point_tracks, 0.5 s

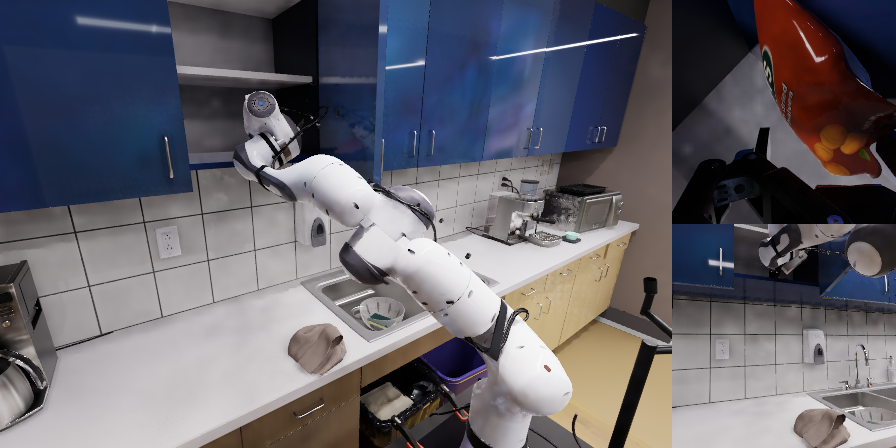R -259 -278 1099, -24 1 97, -61 78 -16, 79. Camera 758, 0 -95 -30
0: (259.9, 131.6, 0.982)
1: (268.9, 131.2, 1.107)
2: (250.1, 152.7, 1.091)

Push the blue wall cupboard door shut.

0: (261.8, 122.3, 0.865)
1: (271.8, 124.3, 0.990)
2: (251.5, 146.7, 0.974)
